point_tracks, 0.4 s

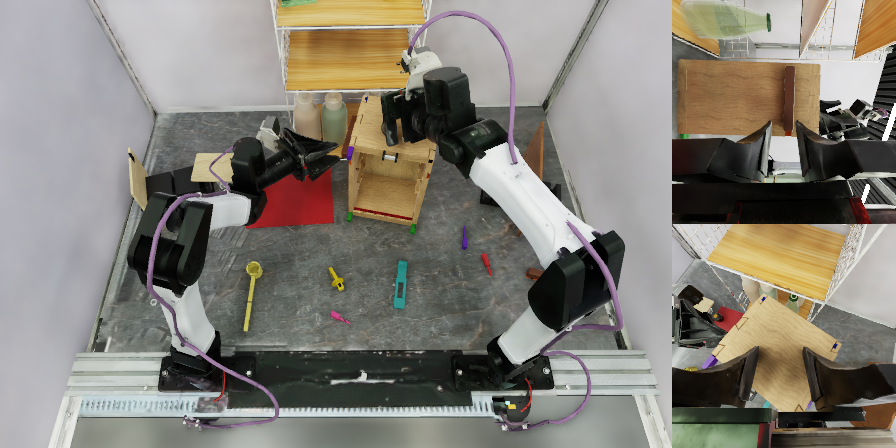R 130 -208 885, -34 -48 81, 92 -35 17, 70. L -10 -157 959, 80 -51 30, -2 -53 -85, 35. Camera 955, -3 -50 -87
0: (431.9, 139.4, 0.788)
1: (380.9, 126.8, 0.877)
2: (421.1, 112.9, 0.893)
10: (284.8, 178.0, 0.922)
11: (330.9, 142.7, 0.935)
12: (331.5, 159.7, 0.982)

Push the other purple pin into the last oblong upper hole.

0: (430.8, 141.6, 0.795)
1: (380.3, 131.3, 0.887)
2: (419.9, 117.0, 0.903)
10: (281.7, 176.8, 0.915)
11: (328.0, 140.5, 0.926)
12: (328.7, 157.3, 0.974)
